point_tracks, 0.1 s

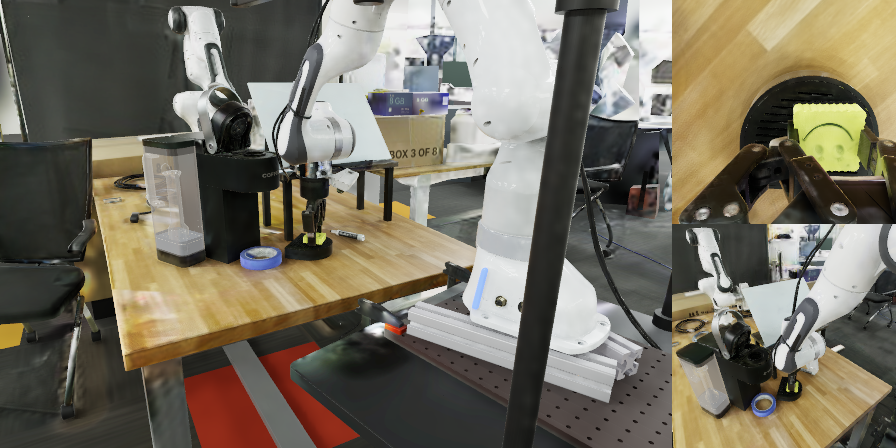R -56 38 1201, -1 95 31, -23 30 -92, 47. Camera 457, 0 -95 -31
0: (314.4, 194.1, 1.164)
1: (318.1, 234.2, 1.232)
2: (311.1, 242.7, 1.170)

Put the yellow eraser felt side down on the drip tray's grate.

0: (314.3, 193.3, 1.164)
1: (316.3, 235.8, 1.214)
2: (313.4, 239.2, 1.189)
